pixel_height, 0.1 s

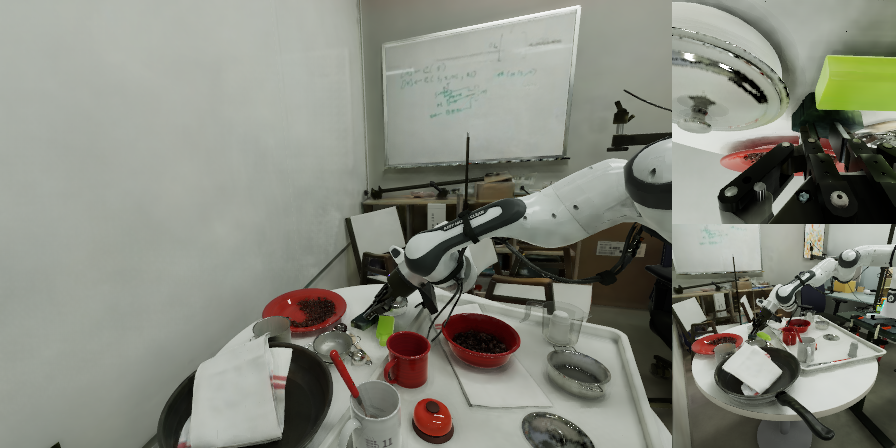R 61 467 786, -68 72 15, -21 0 -98, 15. Camera 497, -2 24 97, 100 7 0

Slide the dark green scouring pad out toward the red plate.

R368314028500501500501
